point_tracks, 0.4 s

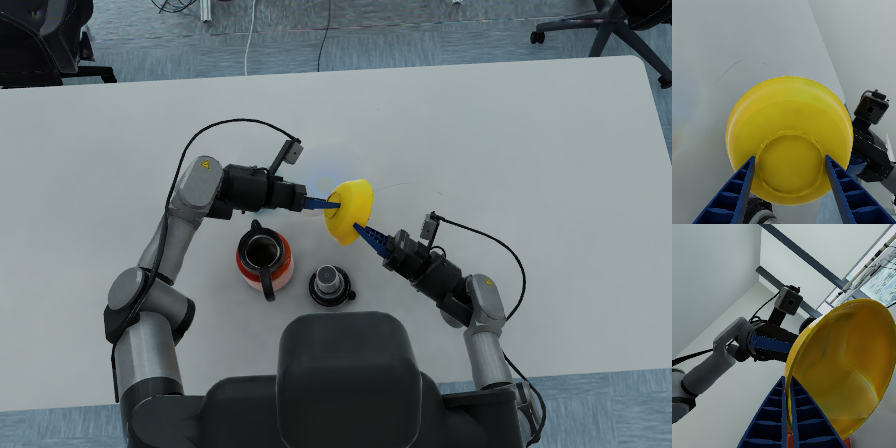R 47 7 1233, -83 -56 -7, 18 -38 91, 3. L -17 -43 1263, 88 10 46, 44 15 -88, 59. Camera 1363, 0 -31 -95
0: (406.4, 259.8, 1.242)
1: (358.1, 229.7, 1.222)
2: (359.7, 225.4, 1.243)
10: (275.2, 196.6, 1.208)
11: (336.3, 206.1, 1.228)
12: (320.2, 201.6, 1.297)

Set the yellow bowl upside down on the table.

0: (406.5, 260.1, 1.242)
1: (357.2, 232.6, 1.210)
2: (360.7, 223.2, 1.255)
10: (275.9, 196.6, 1.208)
11: (334.8, 205.5, 1.236)
12: (322.6, 202.1, 1.289)
